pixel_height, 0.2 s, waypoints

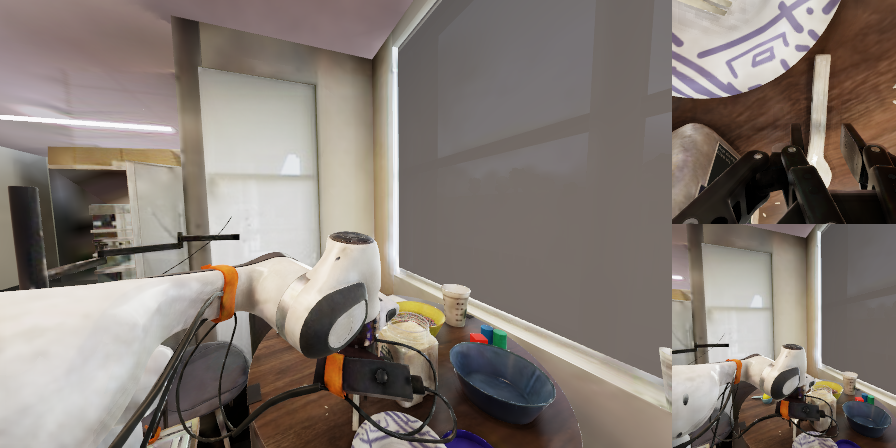R 34 371 411, 4 96 26, -99 0 15, 34. Camera 400, 0 6 100, 100 2 0

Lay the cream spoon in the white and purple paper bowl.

R355390032502498499499
